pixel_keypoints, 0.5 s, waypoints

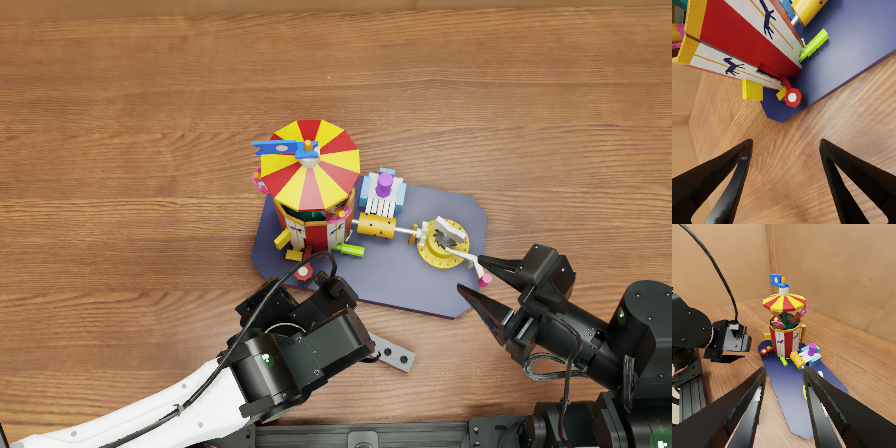R 160 62 647, -74 -46 50, 63 -72 28, 39. L -71 109 784, -10 -34 94, 61 72 33, 69. Camera 886, 0 -33 -94

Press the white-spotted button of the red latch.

R739668500624612499655550501 L448691504466652505423584501
